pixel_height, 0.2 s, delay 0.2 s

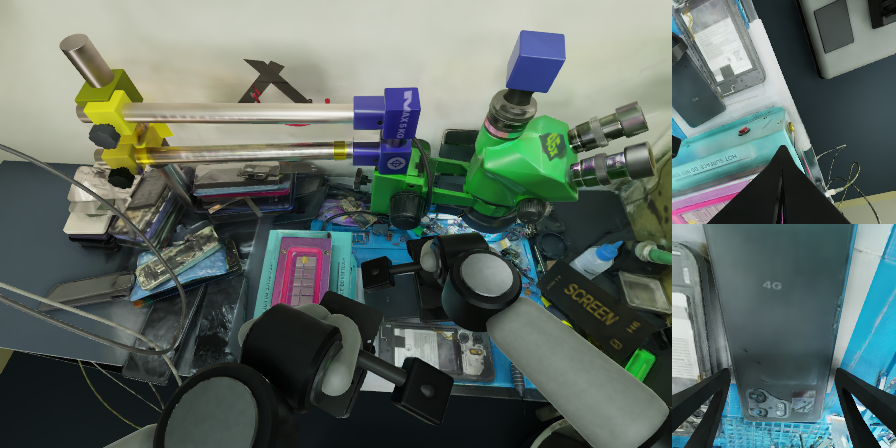R 118 562 193, 1 100 -1, -6 1 100, 84. L -16 439 63, 9 100 -4, -43 1 -90, 0. Camera 575, -5 86 50, 100 6 0

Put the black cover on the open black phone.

R429291012500500500486
